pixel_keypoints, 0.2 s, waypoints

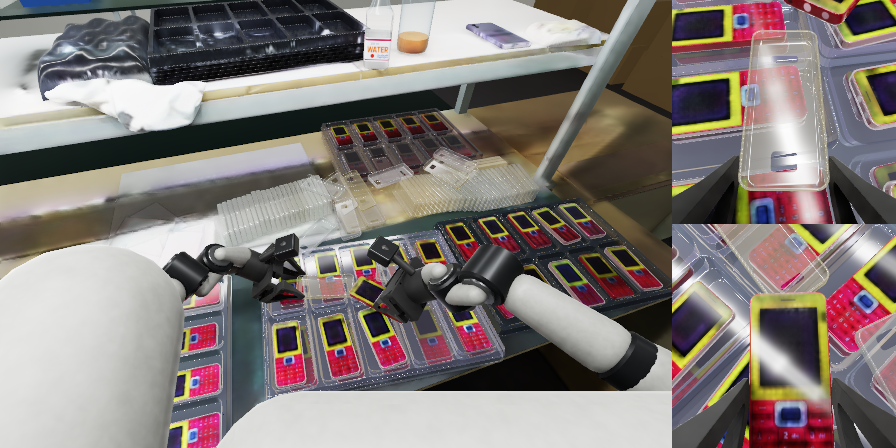R 96 142 650, -49 36 80, 55 -59 60, 51. L -78 129 706, 77 42 49, 4 72 -69, 54. Base. Camera 652, 0 -70 -72

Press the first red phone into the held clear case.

R584576521535621510547583508 L414560500463611503464571497 B500500500
